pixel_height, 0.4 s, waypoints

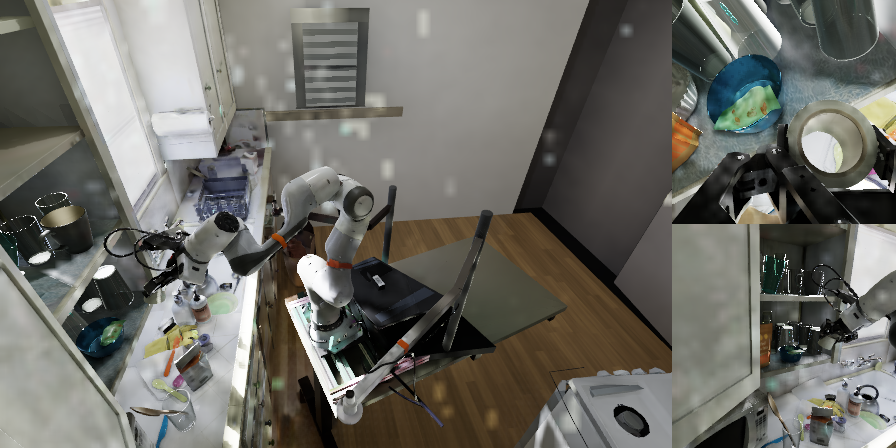R -535 753 711, -75 66 -7, 25 37 90, 58. Camera 1250, 0 59 81, 100 0 0

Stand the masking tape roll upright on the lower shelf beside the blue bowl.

R143300424543460504460
